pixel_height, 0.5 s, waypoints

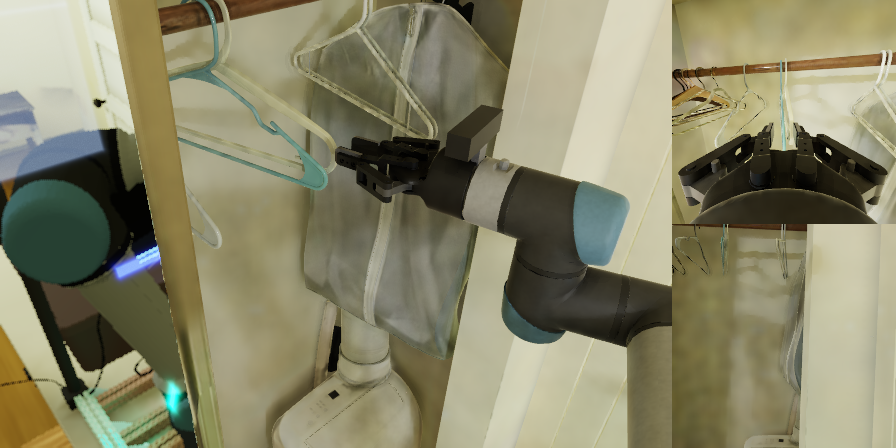R 27 295 594, -83 0 56, 56 0 83, 30. Camera 1202, 0 56 83, 100 0 0

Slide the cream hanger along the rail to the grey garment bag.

R367147910500499500501
